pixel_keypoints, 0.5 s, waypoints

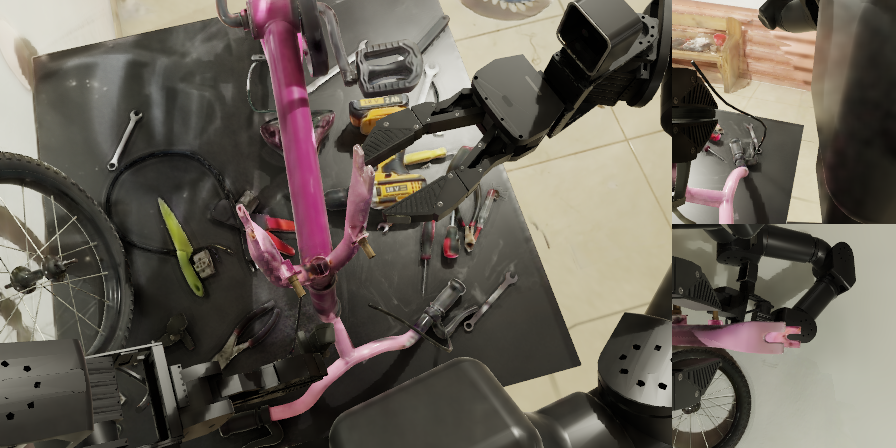R 39 -33 490, -86 51 -2, -50 -82 27, 47. L -28 173 626, 80 -8 59, -47 54 70, 10. Camera 971, 0 -31 -95

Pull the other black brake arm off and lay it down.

R649349666597492764556428748 L354761638408765651419759676
